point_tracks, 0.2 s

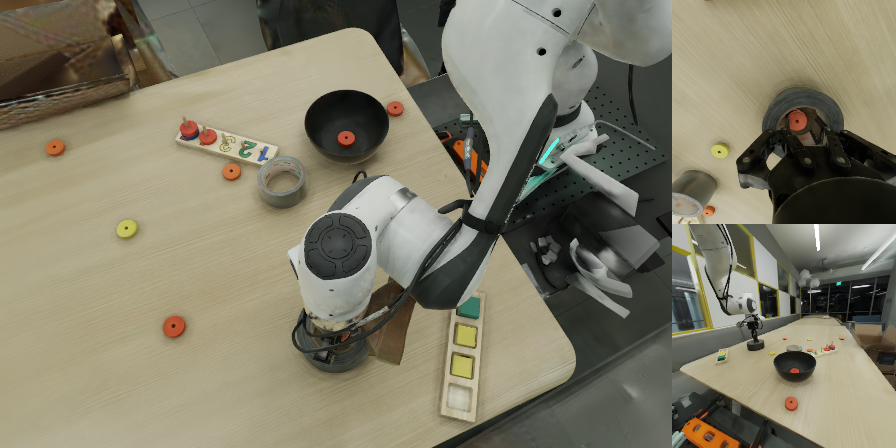R -1 178 767, 1 46 89, -30 85 -43, 42. Camera 795, 0 -46 -89
0: (334.9, 310.0, 0.660)
1: (341.2, 313.5, 0.780)
2: (329.8, 349.1, 0.753)

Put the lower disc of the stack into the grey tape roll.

0: (337.9, 305.7, 0.653)
1: (343.8, 309.9, 0.774)
2: (332.4, 345.7, 0.747)
